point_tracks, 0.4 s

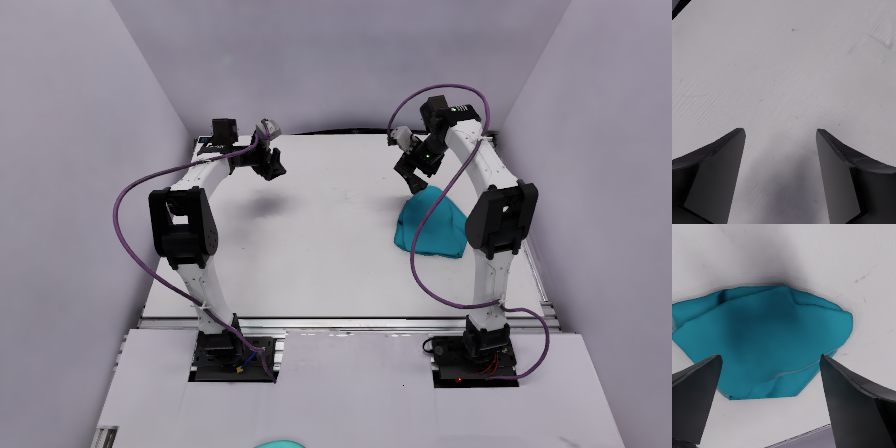R 241 -130 897, -25 33 91, 51 -76 41, 81. L -182 -188 955, 68 -21 71, 62 68 -40, 61. Camera 859, -2 -51 -86
0: (441.8, 158.2, 0.788)
1: (411.5, 191.9, 0.876)
2: (425.2, 167.9, 0.918)
10: (243.2, 166.5, 0.871)
11: (284.8, 171.6, 0.939)
12: (270.6, 156.0, 0.972)

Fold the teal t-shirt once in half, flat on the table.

0: (463.0, 156.6, 0.743)
1: (420.1, 184.6, 0.830)
2: (439.3, 161.6, 0.873)
10: (243.2, 166.6, 0.871)
11: (284.8, 171.7, 0.939)
12: (270.6, 156.1, 0.972)
